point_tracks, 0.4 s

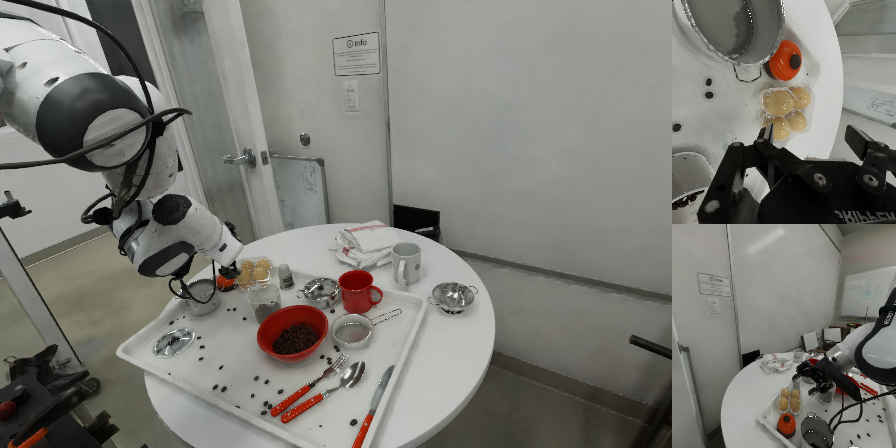R -272 93 970, 12 36 92, -13 -92 38, 85. Camera 610, -11 -89 -44
0: (220.3, 243.7, 0.860)
1: (239.2, 275.3, 0.951)
2: (238.2, 239.6, 0.990)

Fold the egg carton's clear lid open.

0: (223.2, 246.3, 0.869)
1: (241.6, 276.5, 0.962)
2: (241.5, 240.7, 0.999)
